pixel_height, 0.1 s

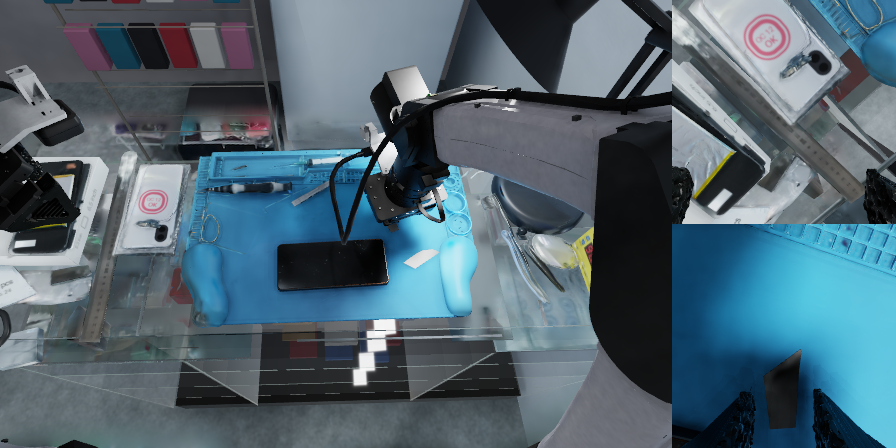R 94 533 318, -7 98 18, 93 0 36, 31. L -334 405 264, 18 96 19, 73 0 -68, 86. Camera 561, 1 87 48, 100 -2 0

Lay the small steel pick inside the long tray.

R392216021497500499499 L049193156500500500499
